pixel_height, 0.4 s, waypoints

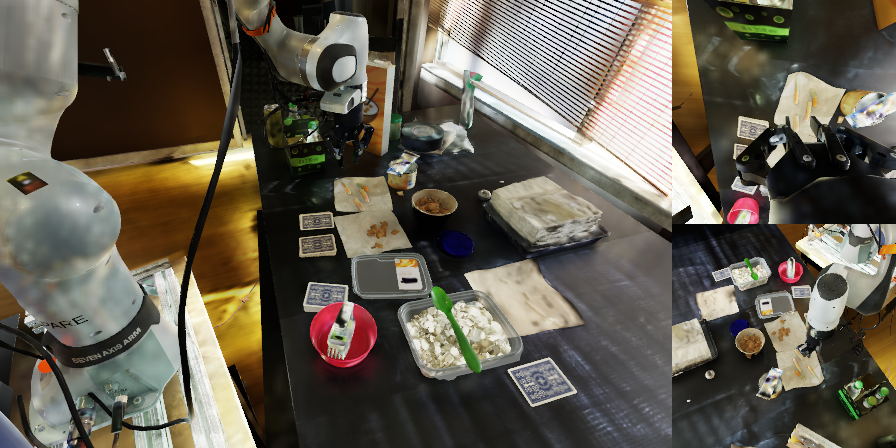R 22 450 796, -1 100 4, 94 -1 35, 40. Camera 572, -2 65 76, 100 2 0

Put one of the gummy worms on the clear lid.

R346180033495502500499
